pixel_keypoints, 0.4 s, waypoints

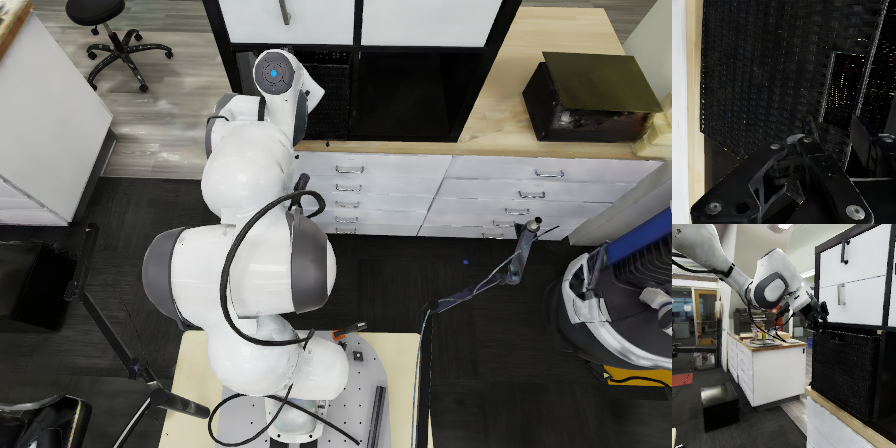R -112 -378 946, -2 -35 94, -10 -93 -35, 32. Camera 1047, 0 -45 -89

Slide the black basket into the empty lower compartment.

R449267515456278509456251509
